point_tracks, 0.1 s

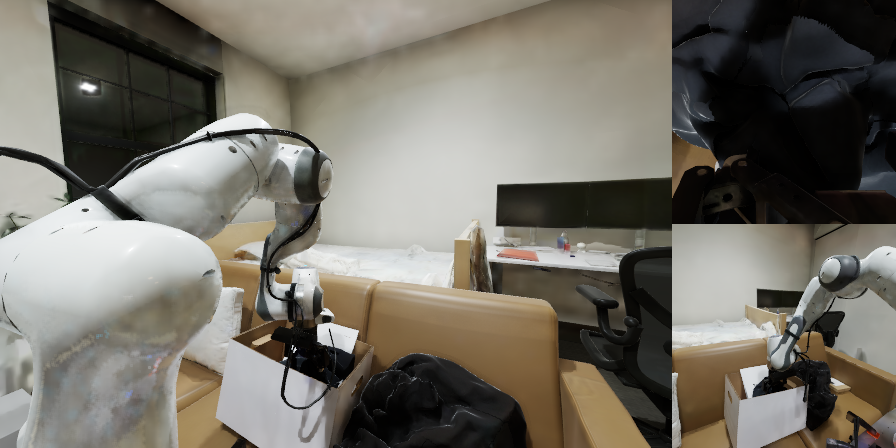R -95 479 856, -1 100 6, -90 -3 43, 85. Camera 721, -1 -100 -8
0: (306.0, 338.0, 0.849)
1: (320.5, 379.3, 0.834)
2: (292.3, 370.4, 0.879)

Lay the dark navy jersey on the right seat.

0: (305.6, 339.6, 0.848)
1: (320.8, 380.5, 0.835)
2: (292.6, 371.9, 0.879)
